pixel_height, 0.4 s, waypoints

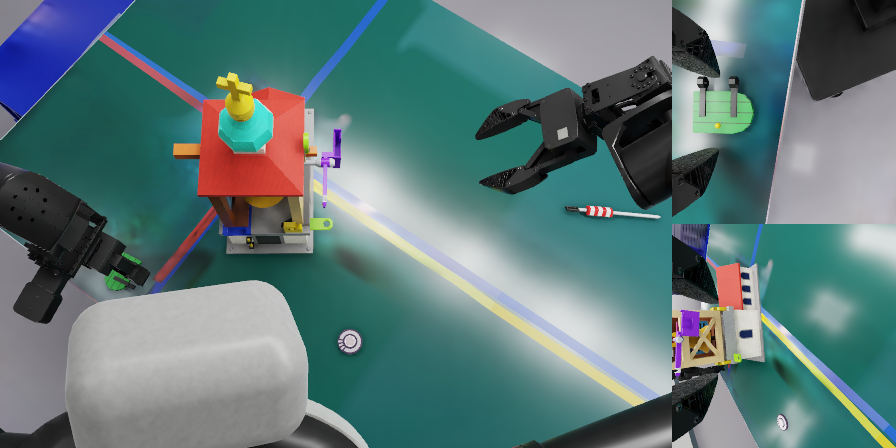R 211 887 367, -70 72 -5, -1 -9 -100, 71. L -372 1103 255, 1 100 0, -89 0 45, 71. Camera 1114, 0 96 29, 100 0 0

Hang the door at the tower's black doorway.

R480160227500500500500 L122269011500500500496
